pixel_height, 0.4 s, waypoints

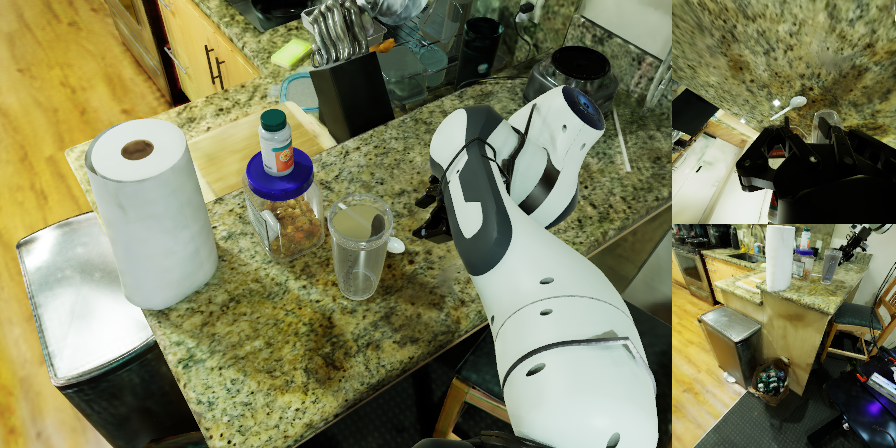R 138 714 604, -46 86 23, -14 18 -97, 55. Camera 824, -1 77 64, 100 1 0

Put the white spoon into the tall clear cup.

R418235062495539550499
